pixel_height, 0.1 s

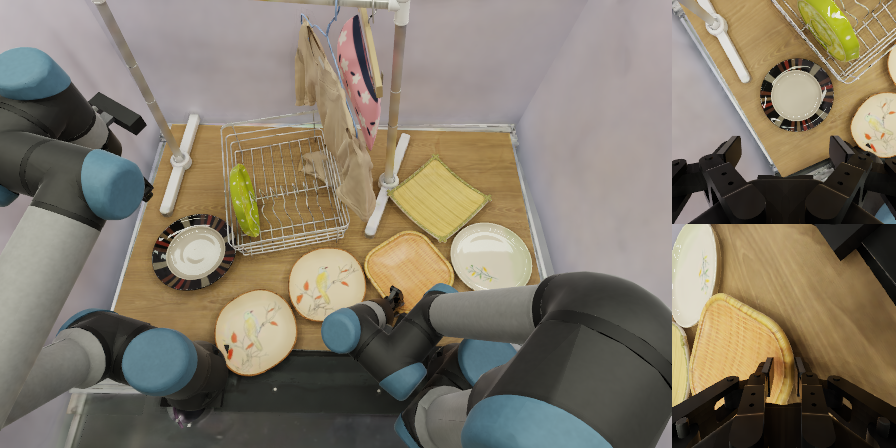R 134 948 274, 48 79 38, -40 58 -70, 21. L -407 624 422, -5 100 8, 85 9 -51, 85. Camera 981, -1 88 47, 100 1 0

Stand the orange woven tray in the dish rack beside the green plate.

R396307036500500500479 L129185358
